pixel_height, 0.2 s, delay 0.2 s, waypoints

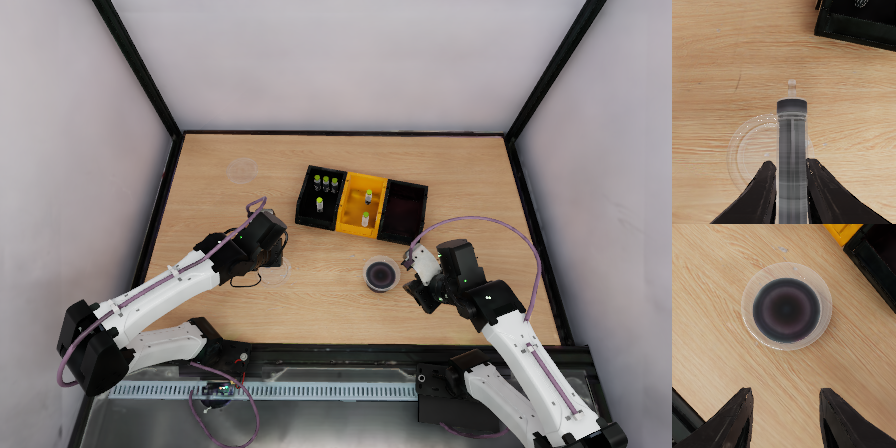R 182 809 300, -38 83 42, 73 -1 68, 36. L -162 823 396, 9 84 53, 100 -8 -4, 15. Camera 968, 0 87 49, 100 0 0

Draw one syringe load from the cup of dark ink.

R413283159500500499501 L286252154465486493485
